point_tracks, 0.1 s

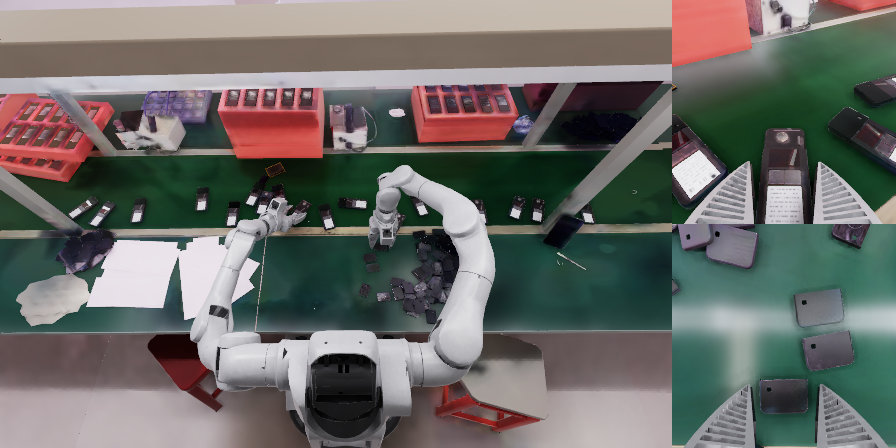R 176 83 1386, 3 57 82, -100 2 2, 60. L -162 -51 1476, 41 -25 88, 86 43 -28, 60. Camera 1269, -3 -50 -86
0: (383.3, 227.9, 1.288)
1: (391.0, 244.9, 1.386)
2: (370.6, 245.3, 1.387)
10: (281.5, 218.6, 1.371)
11: (305.2, 215.9, 1.465)
12: (289.4, 207.8, 1.487)

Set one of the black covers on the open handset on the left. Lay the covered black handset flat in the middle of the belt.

0: (383.4, 228.5, 1.292)
1: (391.2, 245.3, 1.390)
2: (370.7, 245.6, 1.392)
10: (282.3, 218.3, 1.375)
11: (305.9, 215.7, 1.469)
12: (290.1, 207.6, 1.491)
